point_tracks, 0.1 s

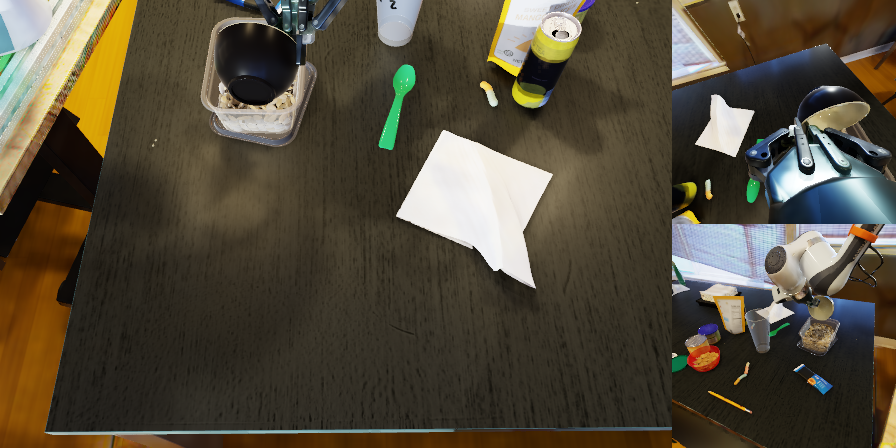R -51 -217 719, -6 96 28, -96 -14 25, 7. Camera 696, 0 -45 -89
0: (300.7, -49.1, 0.685)
1: (306.4, 54.6, 0.715)
2: (286.3, 53.3, 0.722)

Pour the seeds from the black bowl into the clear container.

0: (277.4, -48.0, 0.619)
1: (290.5, 56.1, 0.698)
2: (275.2, 54.0, 0.701)
